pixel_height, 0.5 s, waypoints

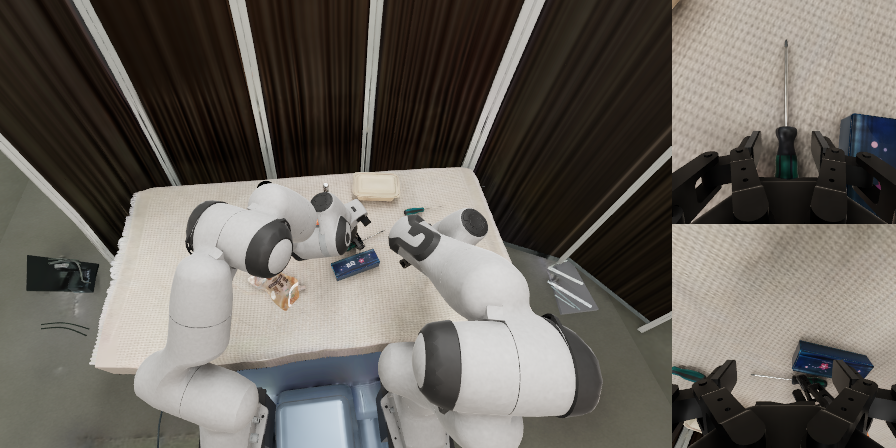R 228 978 560, -22 93 29, -79 0 -61, 85. L 68 1122 705, 35 92 20, 49 0 -87, 45. Camera 1158, 0 82 57, 100 1 0

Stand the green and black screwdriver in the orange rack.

R414255180500500500501 L357242024500500500501
